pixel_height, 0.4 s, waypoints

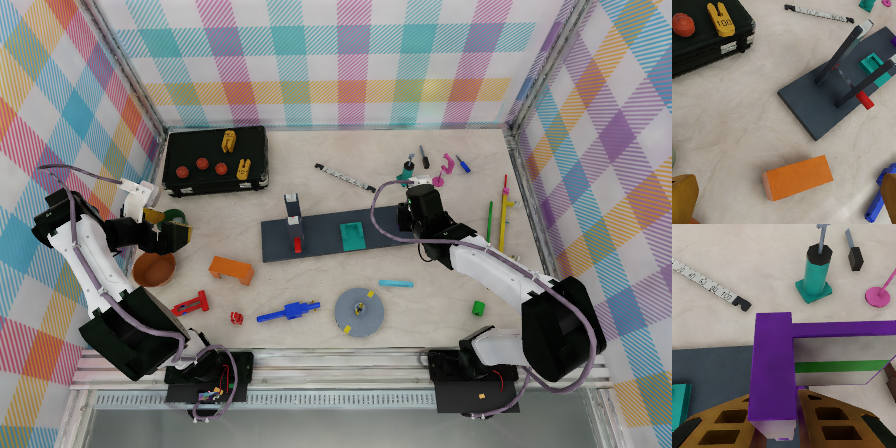R 174 819 519, -9 63 77, 99 1 10, 14. L -359 720 418, 53 64 55, 83 -26 -50, 93. Camera 960, -1 87 50, 100 1 0

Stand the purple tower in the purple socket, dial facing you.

R409196156520498500486 L173224240500500500500
